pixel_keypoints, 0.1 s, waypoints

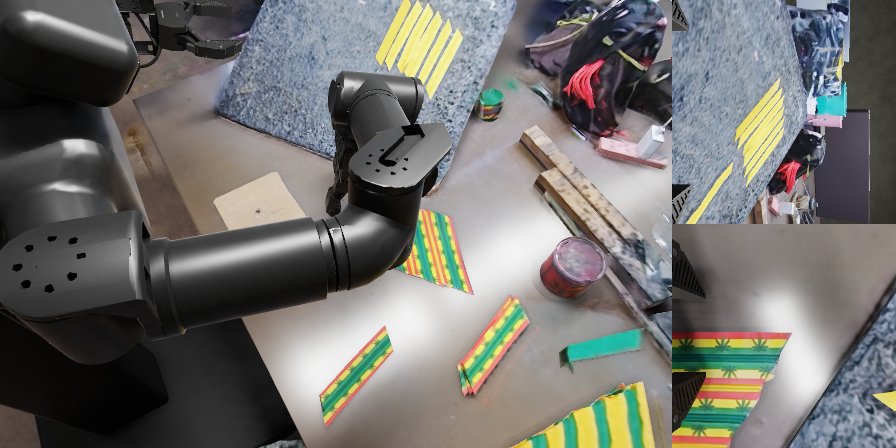R 40 -21 1013, 2 51 86, 99 -10 4, 60. L -192 -411 1020, 92 -12 37, 30 83 -48, 108. Camera 885, -1 -51 -86

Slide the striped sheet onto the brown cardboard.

R520439504502491504536486504 L350207500416238499403181500
